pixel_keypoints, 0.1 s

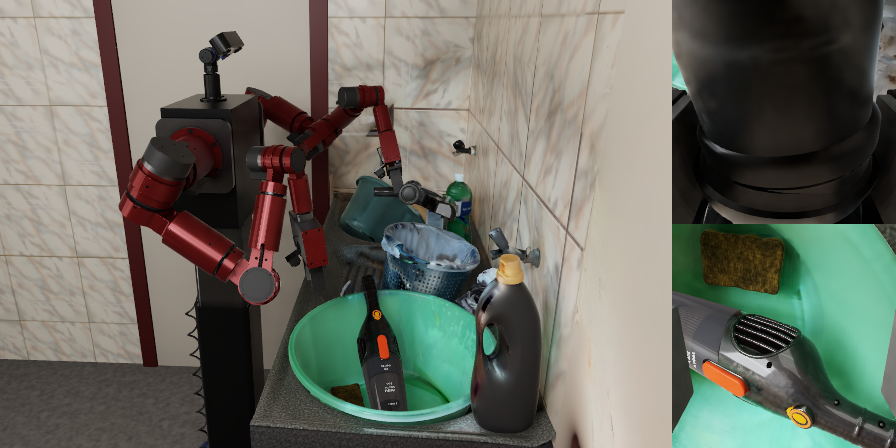R -47 123 1241, 14 93 35, -26 -31 91, 54. L 170 -91 1506, 20 97 -17, 13 14 98, 45. Camera 791, 0 -94 -34

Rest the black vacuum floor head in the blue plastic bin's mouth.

R471508500483594498476572503 L554393502564456486563454515
